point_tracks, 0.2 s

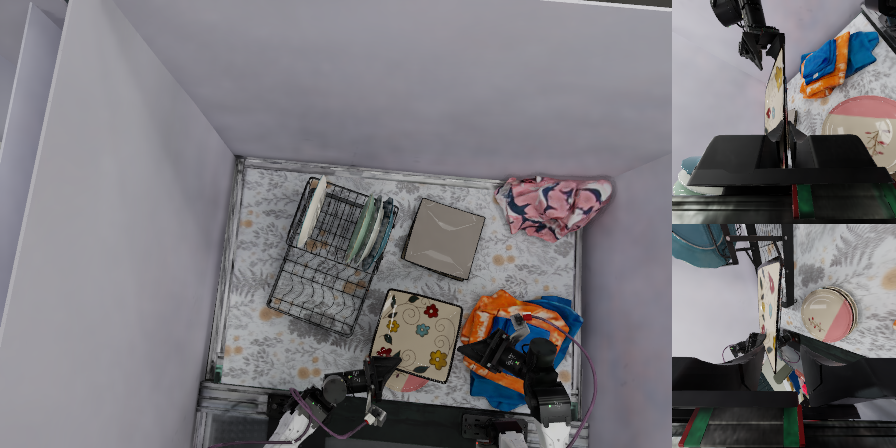R 338 325 1210, -67 -34 66, 52 41 75, 55. L 161 367 1233, 99 -11 4, 5 70 71, 5. Camera 1533, 0 -15 -99
0: (509.4, 375.9, 1.131)
1: (462.3, 346.9, 1.182)
2: (471.3, 352.9, 1.238)
10: (352.2, 369.2, 1.228)
11: (397.2, 365.9, 1.242)
12: (397.6, 361.2, 1.224)

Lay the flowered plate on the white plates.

0: (497.6, 370.7, 1.147)
1: (452.3, 341.2, 1.200)
2: (462.0, 347.9, 1.256)
10: (352.1, 369.3, 1.224)
11: (397.5, 365.6, 1.235)
12: (397.7, 361.9, 1.221)
